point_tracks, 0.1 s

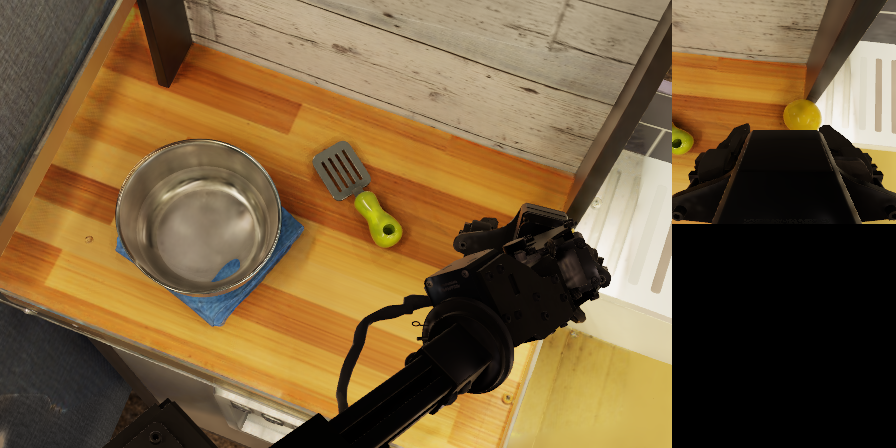R 132 16 737, 16 -14 98, 96 25 -12, 49. Camera 768, 0 -34 -94
0: (532.5, 281.8, 0.620)
1: (479.6, 235.3, 0.741)
2: (579.0, 260.4, 0.733)

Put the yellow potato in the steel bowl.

0: (561.6, 290.7, 0.633)
1: (505.7, 239.9, 0.754)
2: (603.8, 268.1, 0.746)
